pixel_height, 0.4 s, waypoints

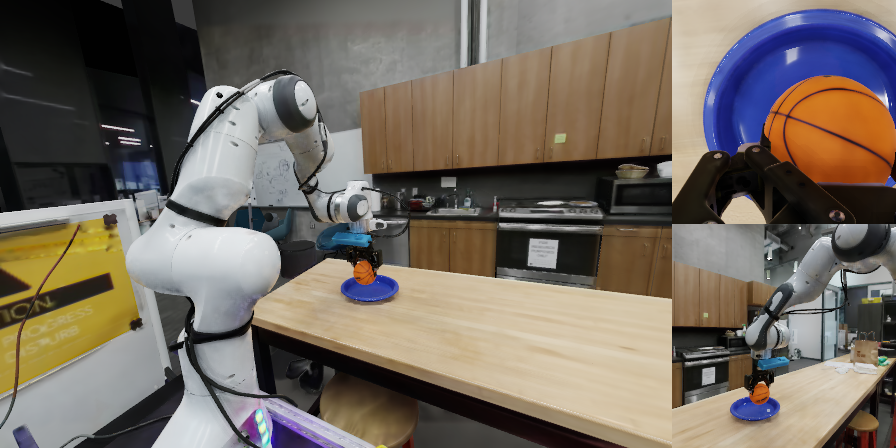R 75 395 925, 2 100 1, -79 1 61, 76. Camera 477, -2 21 98, 100 9 0

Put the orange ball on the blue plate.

R366275073499498502460
